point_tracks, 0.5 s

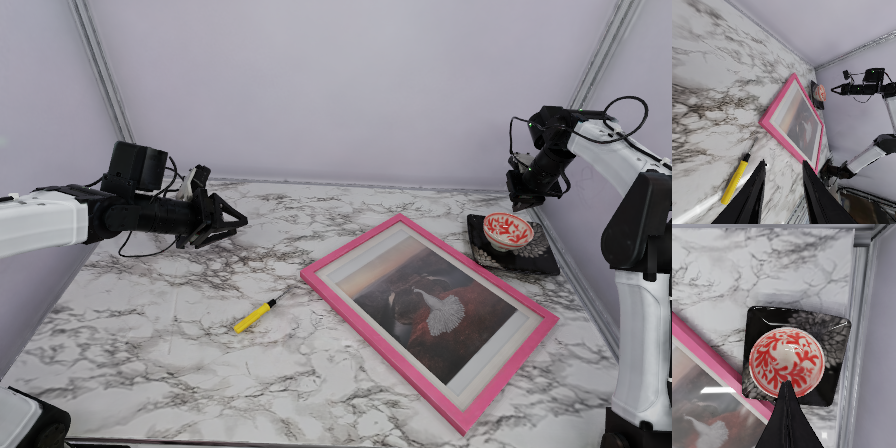R 414 -40 857, -4 54 84, 100 4 2, 0. L -182 2 676, 70 12 70, 67 -45 -59, 38. Camera 640, 4 -76 -65
0: (542.9, 172.5, 0.756)
1: (512.3, 206.5, 0.857)
2: (521.0, 206.9, 0.857)
10: (167.9, 216.4, 0.591)
11: (243.8, 217.8, 0.659)
12: (227.4, 232.3, 0.693)

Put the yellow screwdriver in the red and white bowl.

10: (174.1, 232.7, 0.572)
11: (243.9, 258.3, 0.645)
12: (220.2, 258.1, 0.679)
